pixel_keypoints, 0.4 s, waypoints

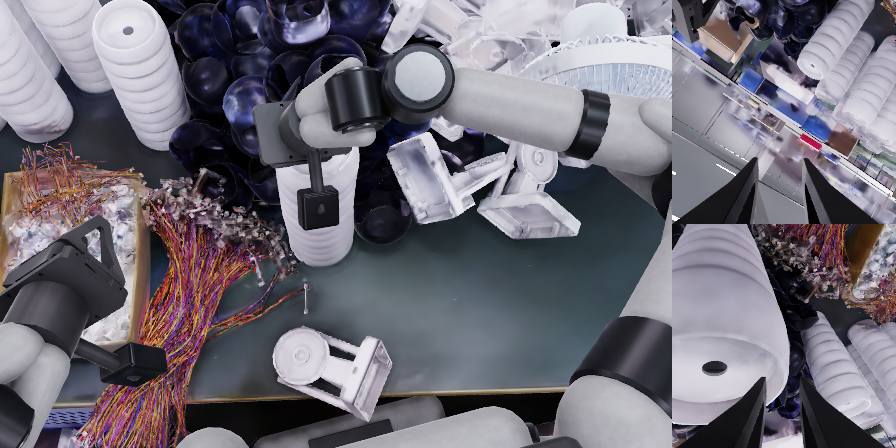R -61 -93 855, -29 11 95, -94 15 -31, 21. L -223 10 639, 4 -63 78, -80 45 40, 28. Camera 1147, 0 -36 -93

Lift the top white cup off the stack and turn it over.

R473353515455388509439391516 L202633531260522533285488528
